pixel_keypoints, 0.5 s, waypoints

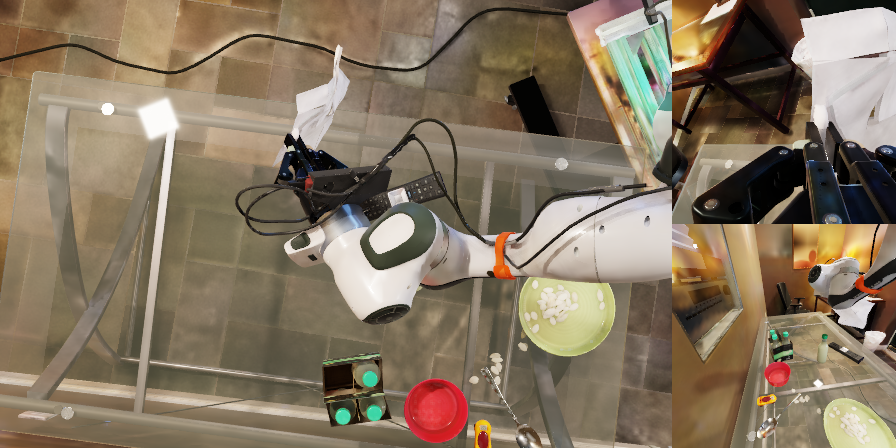R -68 -133 1252, -41 -77 49, 84 -11 53, 9. Camera 1508, -1 -5 -100

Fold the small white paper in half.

R473453484453375503463382500
